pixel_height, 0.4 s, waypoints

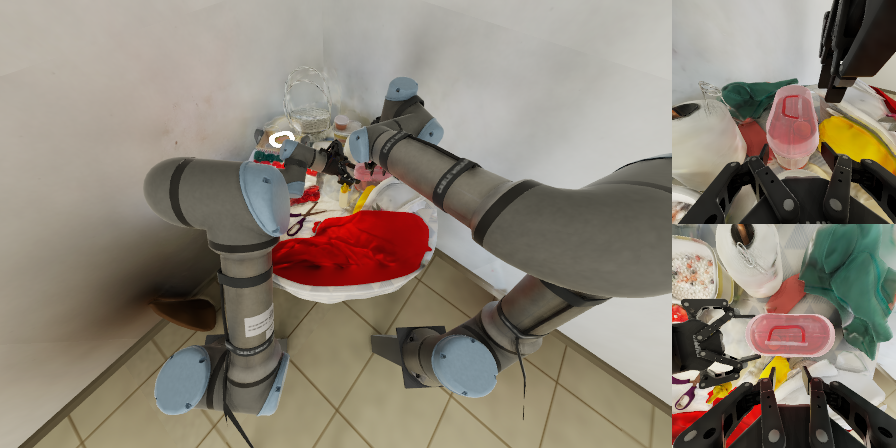R 176 614 540, 0 100 0, 100 0 3, 44. L 108 682 587, 86 51 10, 12 -2 -99, 82. Camera 762, 2 89 46, 100 -3 0

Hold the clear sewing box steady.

R378172148500500500499 L360179052500500500501
